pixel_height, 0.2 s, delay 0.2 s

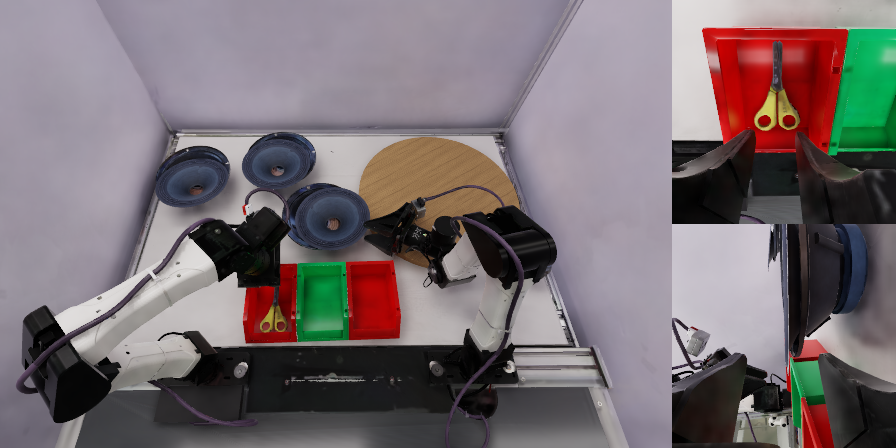R 91 753 429, -85 10 52, 9 100 -3, 58. L -154 715 278, 2 94 33, 100 -3 4, 31. Camera 856, 0 86 51, 100 0 0

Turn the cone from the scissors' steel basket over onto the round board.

R367225101502503500499 L266280141500500500499
